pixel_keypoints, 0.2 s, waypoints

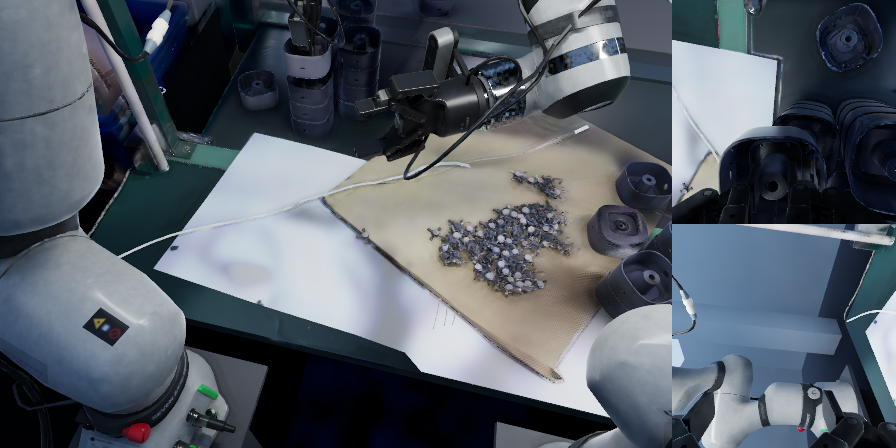R 25 -122 652, -96 27 -11, 2 44 90, 90. L -50 -302 860, -2 70 71, 21 -69 69, 26. Camera 725, 0 -56 -83

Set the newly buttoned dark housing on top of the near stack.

R600329500517324501517399501 L468147502473238504471247528
